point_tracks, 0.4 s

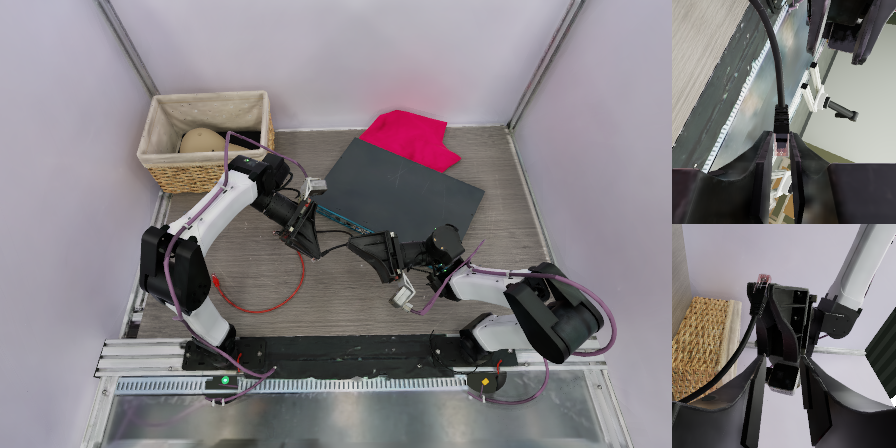R 40 49 804, -99 12 -12, 8 -31 -95, 26. L -42 60 813, 82 54 21, 38 -24 -89, 12. Camera 951, -3 -50 -87
0: (406.9, 239.9, 0.818)
1: (352.9, 249.2, 0.826)
2: (355.6, 243.8, 0.782)
10: (270.8, 221.7, 0.789)
11: (319.4, 249.7, 0.799)
12: (314.6, 252.2, 0.828)

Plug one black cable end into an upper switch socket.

0: (407.9, 239.9, 0.814)
1: (353.7, 249.9, 0.820)
2: (356.8, 245.3, 0.775)
10: (276.1, 220.1, 0.788)
11: (326.4, 244.6, 0.782)
12: (325.2, 246.3, 0.802)
